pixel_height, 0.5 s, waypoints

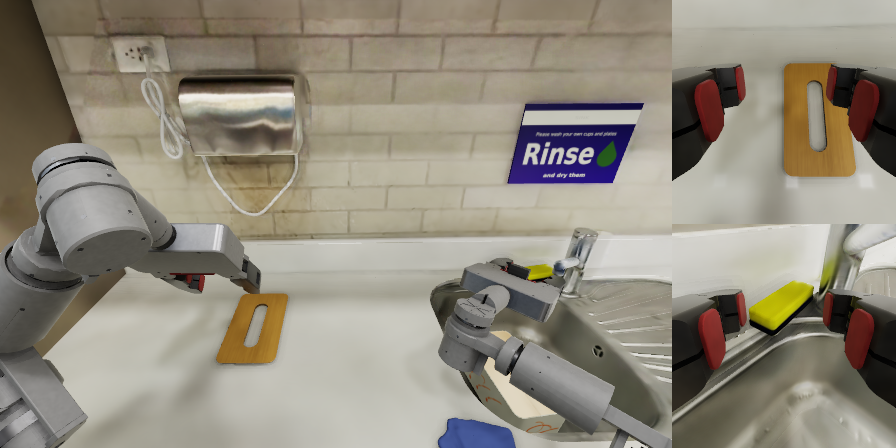R 531 518 730, 67 31 68, 71 1 -70, 106. L -250 435 582, 0 77 64, 100 4 -4, 106. Base. Camera 547, 0 44 90, 100 1 0

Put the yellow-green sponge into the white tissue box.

R527273029500498500499 L226284111500500500500 B500500500
